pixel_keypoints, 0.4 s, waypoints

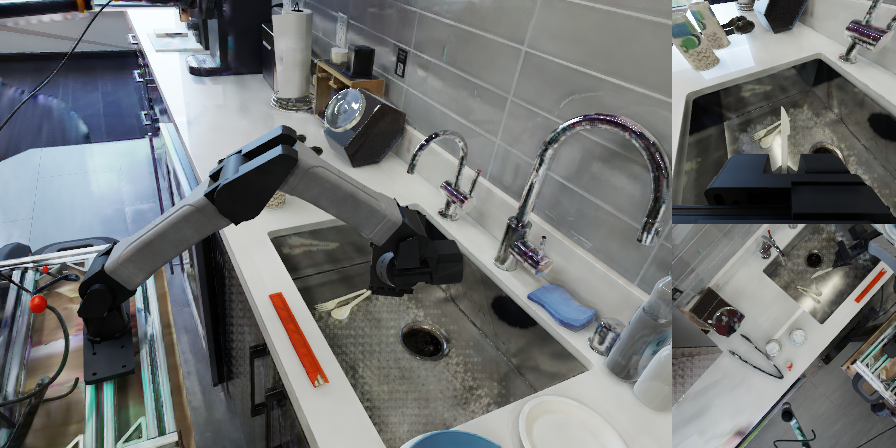R 89 127 914, -7 5 100, 99 10 6, 7. Camera 611, 8 -83 -56

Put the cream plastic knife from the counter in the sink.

R556684550540663543550664543
